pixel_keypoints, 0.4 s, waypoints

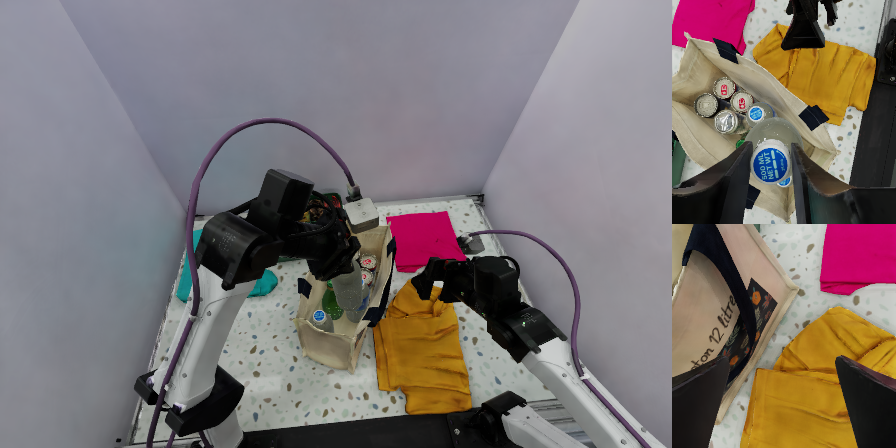R 231 132 745, -35 -33 88, 93 2 37, 85. L 22 66 570, 76 14 63, 33 76 -57, 30. Camera 901, -2 -62 -78

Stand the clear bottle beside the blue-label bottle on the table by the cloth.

R629621500 L433551338500531383493518353
